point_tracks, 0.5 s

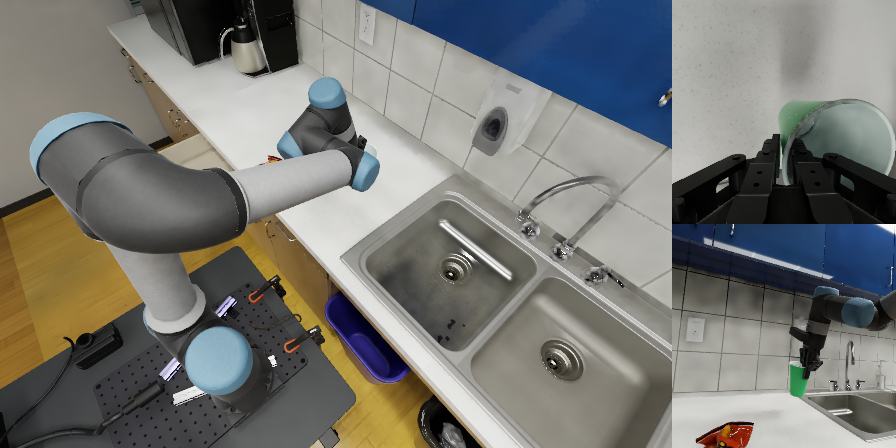R 48 -166 955, 24 39 89, 73 -68 10, 8. Camera 1036, 0 -59 -81
0: (343.4, 141.4, 0.849)
1: (349.2, 170.0, 0.954)
2: (356.1, 163.7, 0.956)

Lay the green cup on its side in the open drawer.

0: (339.8, 137.4, 0.834)
1: (347.3, 166.0, 0.940)
2: (354.2, 159.5, 0.942)
